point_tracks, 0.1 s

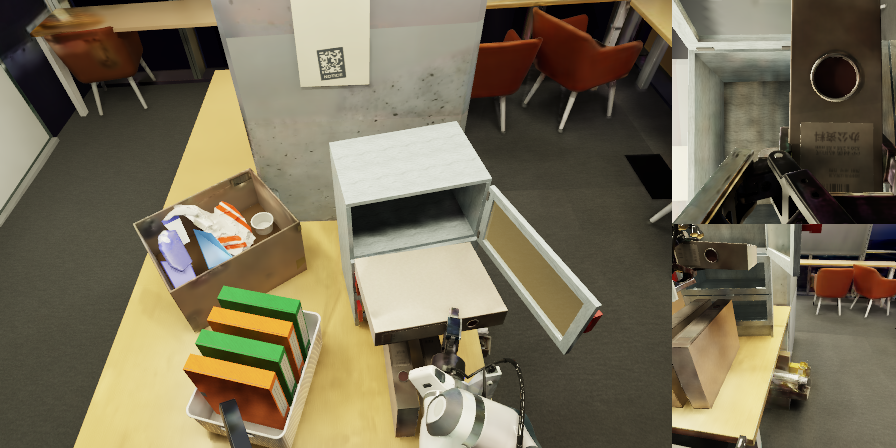R 281 228 1085, 25 -69 67, 6 71 71, 56. Camera 1389, -7 -67 -74
0: (448.2, 363.6, 1.004)
1: (454.5, 309.6, 1.058)
2: (450.6, 327.2, 1.112)

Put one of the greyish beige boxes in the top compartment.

0: (449.6, 354.4, 1.008)
1: (455.0, 304.7, 1.070)
2: (453.2, 312.6, 1.097)
